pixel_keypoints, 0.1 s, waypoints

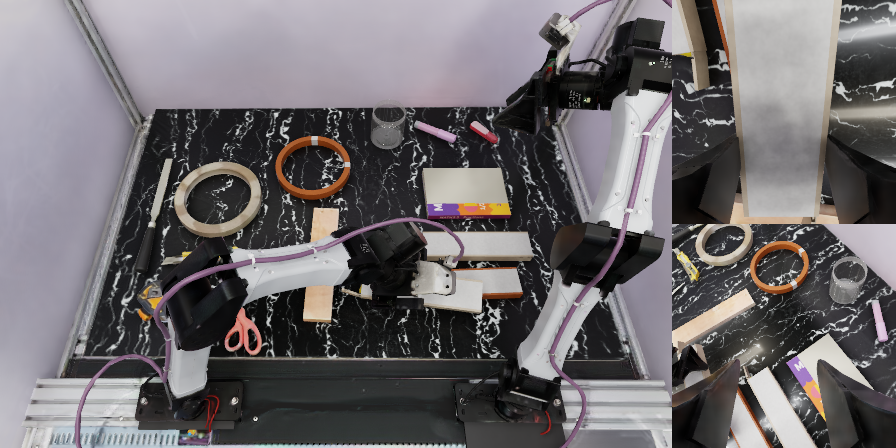R 293 -200 801, -81 -19 56, 53 -64 56, 62. L 123 124 943, 52 32 79, -11 94 -31, 65. Camera 949, -2 -52 -85

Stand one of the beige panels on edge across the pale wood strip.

R744332500661344502675311498 L525540490559568498561536477
